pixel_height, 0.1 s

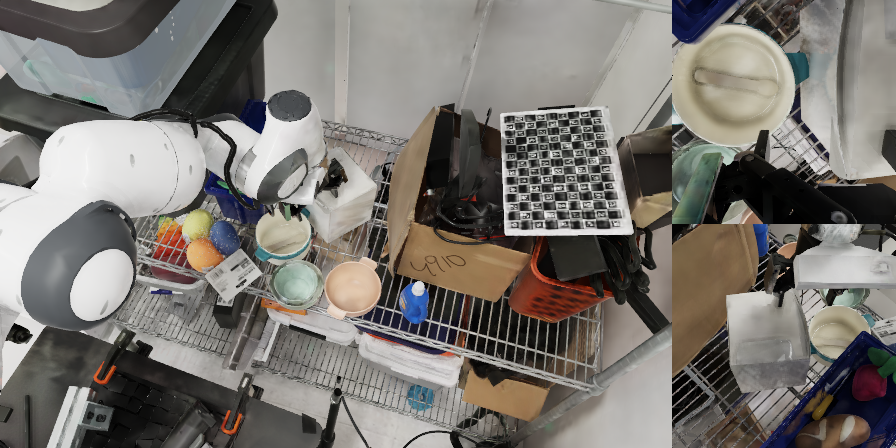R -35 907 633, 8 99 14, 81 -15 56, 88. Camera 1038, 1 84 54, 100 -1 0

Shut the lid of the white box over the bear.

R315207130502499500501
